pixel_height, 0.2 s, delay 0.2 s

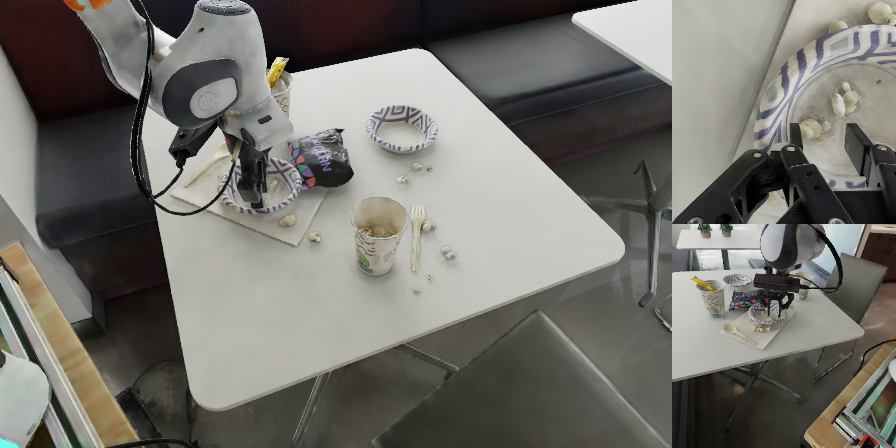R -137 606 595, 0 100 0, 7 0 100, 38. Camera 637, 0 75 66, 100 0 0

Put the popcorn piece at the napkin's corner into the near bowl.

R272184085500527500499
